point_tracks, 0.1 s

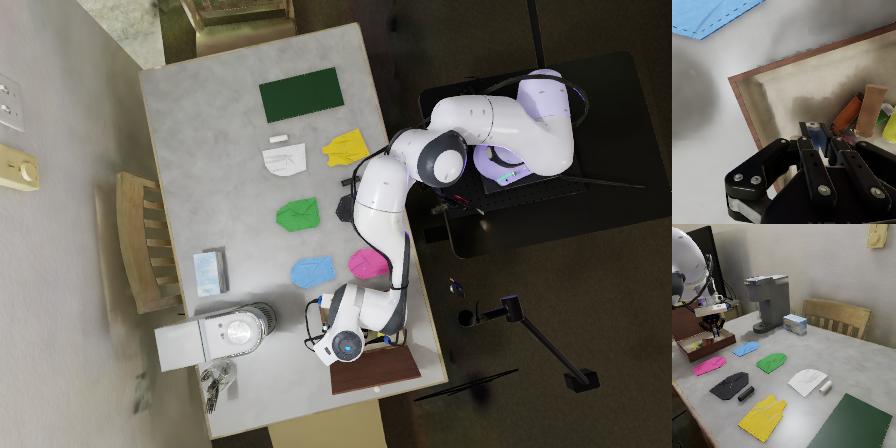R 26 312 1339, 0 11 99, 99 14 -2, 18. Camera 1414, 0 -10 -99
0: (345.4, 332.6, 1.220)
1: (338.4, 326.4, 1.339)
2: (350.8, 328.2, 1.339)

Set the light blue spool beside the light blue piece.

0: (339.2, 316.7, 1.192)
1: (335.7, 311.3, 1.312)
2: (342.0, 313.7, 1.311)
